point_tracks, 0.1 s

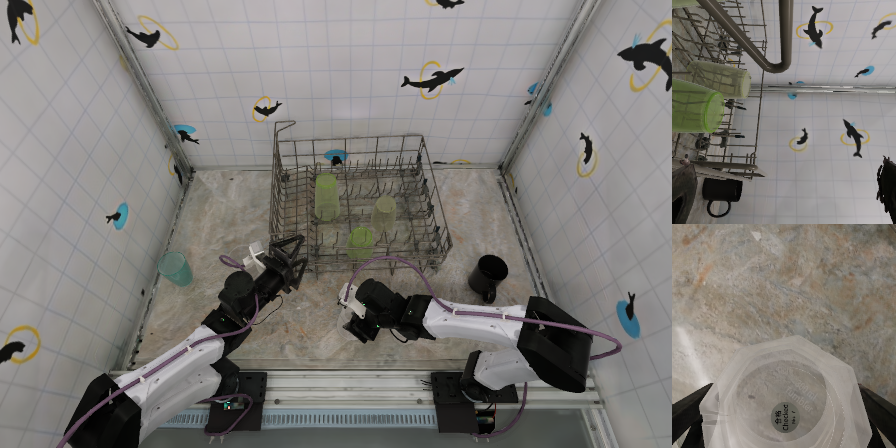R 44 238 925, -50 21 84, 48 -73 48, 71. L -82 65 848, 62 -63 46, -1 -59 -81, 95. Camera 971, -2 -57 -82
0: (381.3, 315.6, 0.825)
1: (344.9, 331.0, 0.903)
2: (360.9, 300.9, 0.947)
10: (265.4, 287.2, 0.793)
11: (299.1, 237.5, 0.802)
12: (303.6, 263.3, 0.894)

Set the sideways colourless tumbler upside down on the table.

0: (381.3, 315.7, 0.825)
1: (345.3, 329.9, 0.905)
2: (360.3, 301.7, 0.945)
10: (265.4, 287.2, 0.793)
11: (299.1, 237.4, 0.801)
12: (303.6, 263.4, 0.894)
